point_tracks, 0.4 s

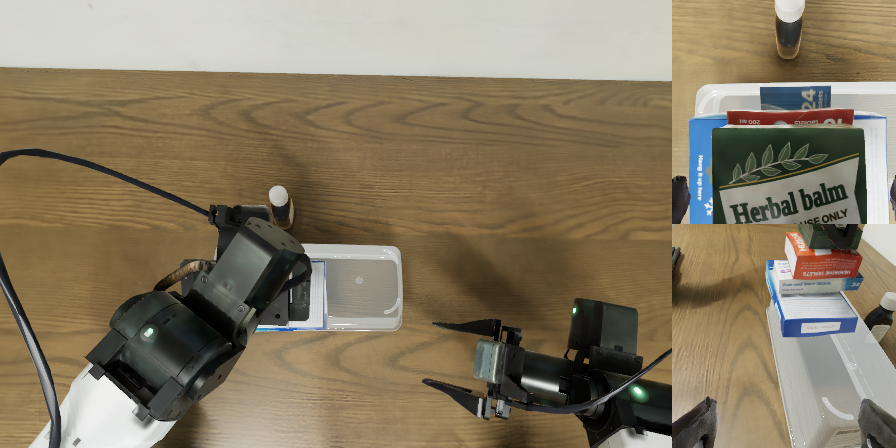R 129 163 553, -92 -14 37, 22 -96 18, 66. L -100 65 564, 1 -17 99, 100 2 -1, 92. Camera 765, 0 -34 -94
0: (542.5, 379.2, 0.508)
1: (432.4, 388.8, 0.545)
2: (444.3, 319.4, 0.561)
10: (235.7, 307.1, 0.446)
11: (301.4, 275.2, 0.564)
12: (214.6, 273.3, 0.565)

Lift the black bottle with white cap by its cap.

0: (542.5, 379.2, 0.508)
1: (432.4, 388.4, 0.545)
2: (444.2, 319.8, 0.561)
10: (226.5, 313.1, 0.405)
11: (298.1, 279.7, 0.522)
12: (208.6, 275.8, 0.524)
